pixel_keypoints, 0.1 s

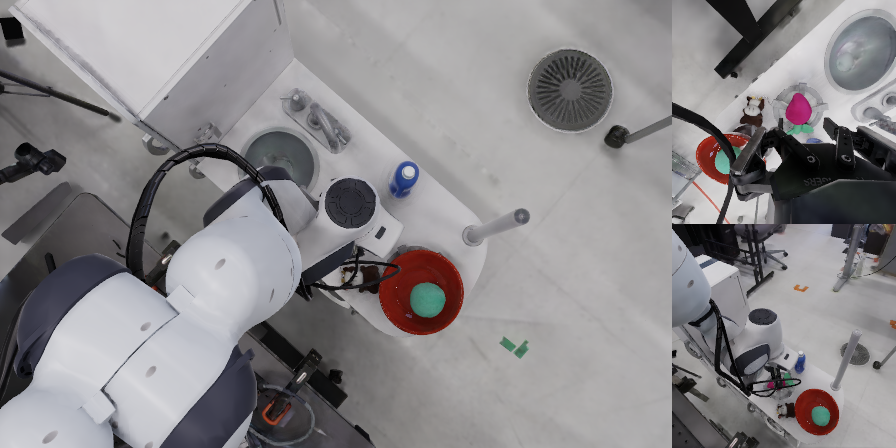R 21 -5 1193, 0 7 100, -19 -98 7, 71. Camera 1289, 0 -7 -100

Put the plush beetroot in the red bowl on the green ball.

R512490533516531530507465530
